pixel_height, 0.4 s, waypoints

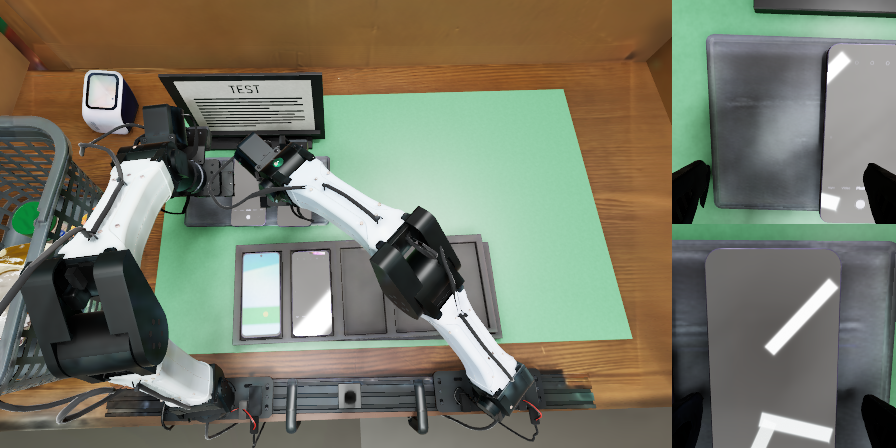R -84 757 338, 1 94 33, 100 -1 2, 94. L -262 708 335, -1 94 33, 100 1 2, 94. Camera 791, 0 94 33, 100 0 0

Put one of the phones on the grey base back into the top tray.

R294183080500500501501 L207183083500500500501
